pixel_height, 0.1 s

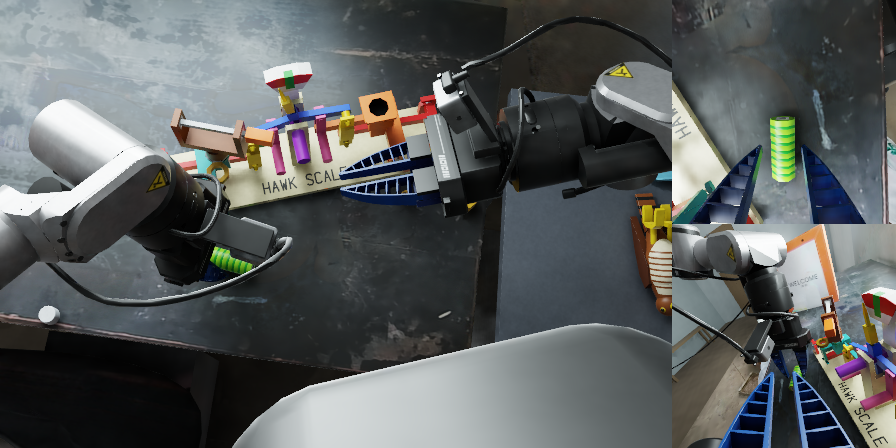R 19 692 251, -98 15 -14, -7 38 92, 18. L -140 838 209, 25 97 -8, -26 -1 -97, 39. Camera 869, 0 96 29, 100 0 0

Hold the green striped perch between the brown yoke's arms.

R353185177500500500501 L227259020500501500499
